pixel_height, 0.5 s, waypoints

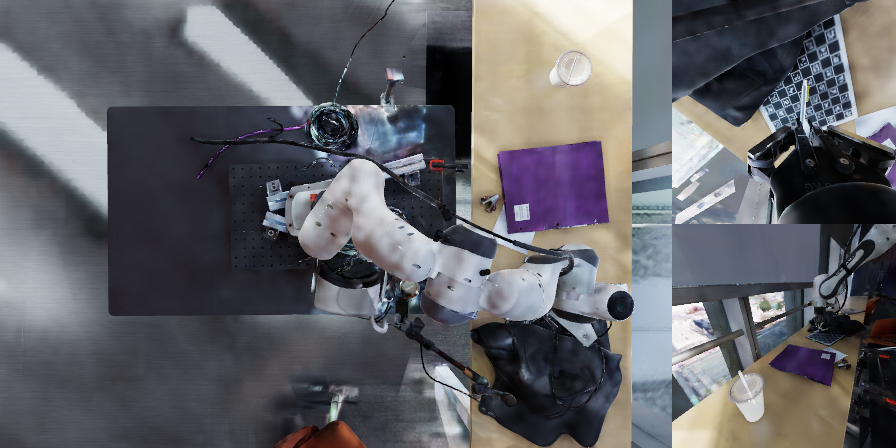R 645 1938 -162, -2 100 1, -76 -2 65, 8. Camera 2005, 0 100 1, 100 0 0

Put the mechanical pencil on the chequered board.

R562294041499499497492
